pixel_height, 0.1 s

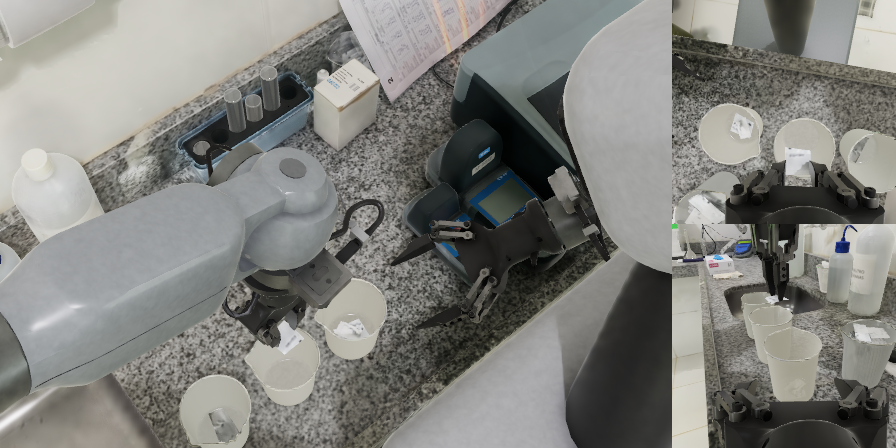R 87 931 420, -85 44 -28, -30 1 95, 89. L -59 881 349, -1 100 0, -67 0 -74, 28. Camera 1016, 0 87 49, 100 0 0

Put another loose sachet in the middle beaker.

R407294085500500500501 L284345120500492500496
